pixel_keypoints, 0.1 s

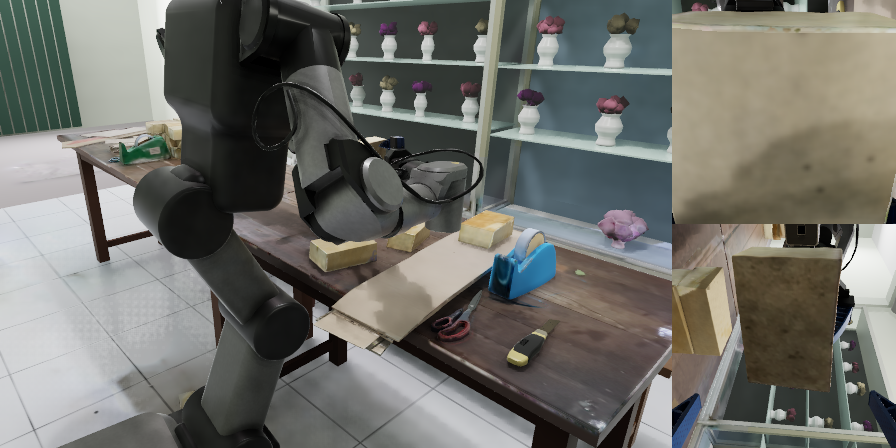R 112 -128 1121, -32 -26 91, -7 -95 -30, 100. L 66 -168 1241, 57 39 -73, -6 90 43, 82. Camera 514, 0 -93 -36

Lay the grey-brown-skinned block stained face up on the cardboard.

R563437498540456501542376492 L502386503528424496529370504
